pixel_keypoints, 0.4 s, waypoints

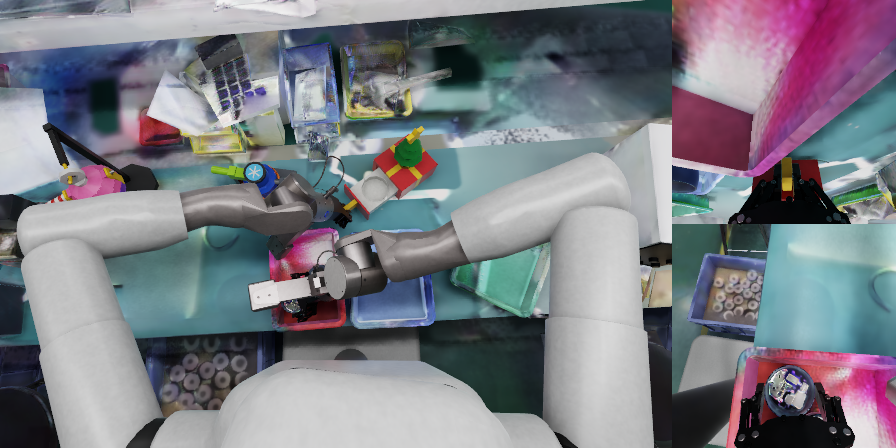R -88 162 786, -46 33 82, -18 -94 28, 61. L 20 -32 855, 36 0 93, -61 -76 23, 12. Camera 855, -4 -27 -96

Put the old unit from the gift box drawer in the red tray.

R483597509461625515458598500 L487480505502479504508488507
